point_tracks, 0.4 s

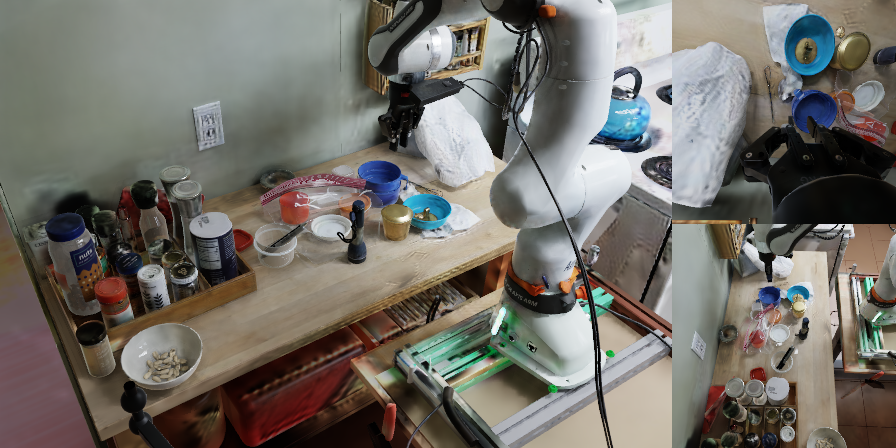R 154 -197 1553, -5 82 57, -76 34 -56, 30. Camera 915, 0 -80 -60
0: (403.9, 97.9, 1.485)
1: (405.7, 141.0, 1.567)
2: (391.5, 146.5, 1.539)

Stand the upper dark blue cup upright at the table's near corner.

0: (401.7, 97.7, 1.489)
1: (402.9, 140.9, 1.571)
2: (388.9, 146.1, 1.542)
